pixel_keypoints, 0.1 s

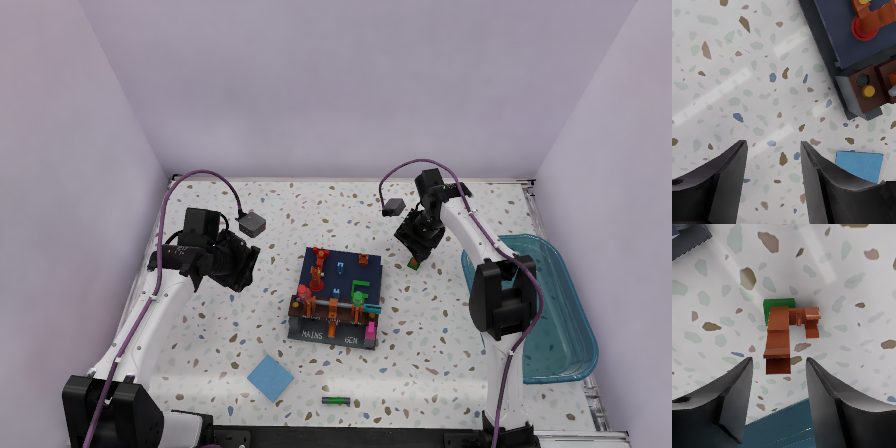R 222 71 1067, -20 43 88, 55 -69 47, 43. L -211 111 917, 32 7 94, 83 45 -32, 44. Camera 996, -1 -56 -83

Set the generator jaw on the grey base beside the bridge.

R600514513576558510587528513 L373578500418585499395562501
